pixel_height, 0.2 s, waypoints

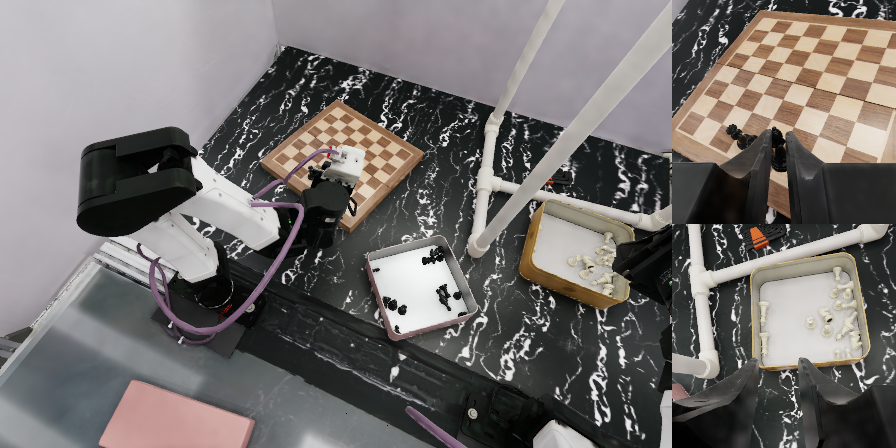R 445 475 223, 38 43 82, 86 16 -49, 30. L -1 603 460, 19 13 97, 94 25 -22, 10. Camera 712, 1 87 49, 100 -1 0

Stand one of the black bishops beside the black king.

R638253236500500500499 L329174097506492487494
